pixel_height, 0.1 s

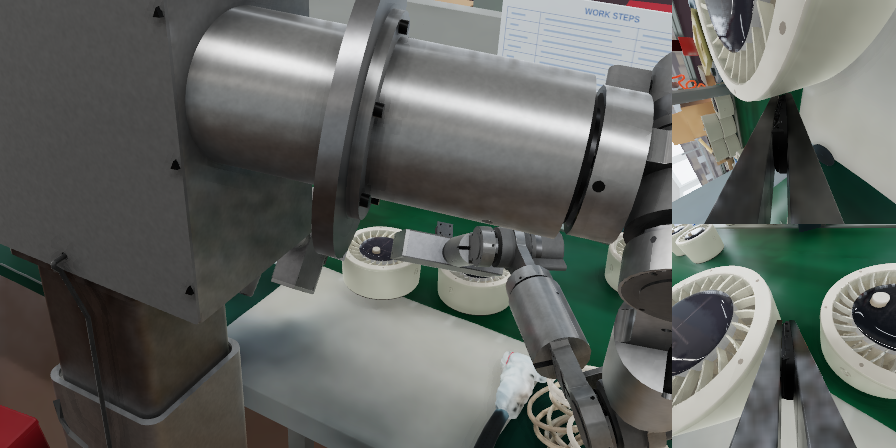R 160 785 1199, -15 59 80, 97 23 2, 0. L -2 789 1223, 36 63 69, -31 77 -55, 0. Base. Camera 887, 0 51 86, 100 0 0

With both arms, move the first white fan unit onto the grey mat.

R427258102 L335252098 B490501496
